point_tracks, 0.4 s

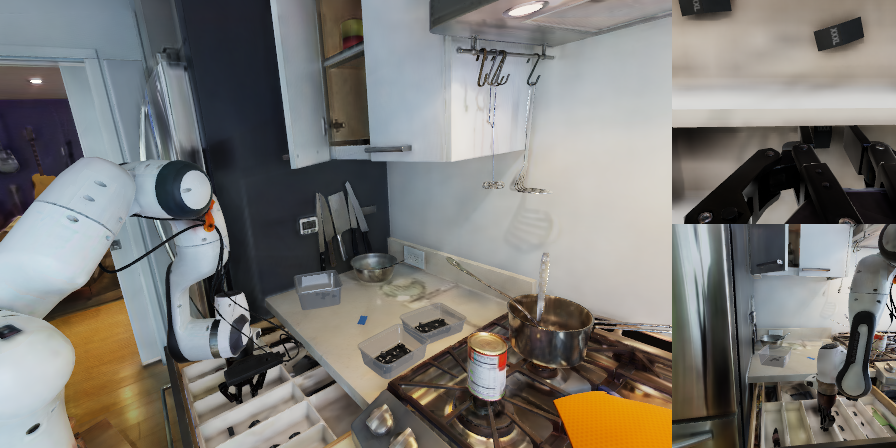R -256 517 953, 8 97 23, -84 19 -50, 30. Camera 580, -9 -96 -25
0: (241.3, 366.7, 0.925)
1: (255.8, 398.7, 0.965)
2: (239.0, 406.7, 0.940)

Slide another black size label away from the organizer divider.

0: (241.2, 367.5, 0.926)
1: (256.1, 398.7, 0.969)
2: (239.5, 406.9, 0.944)
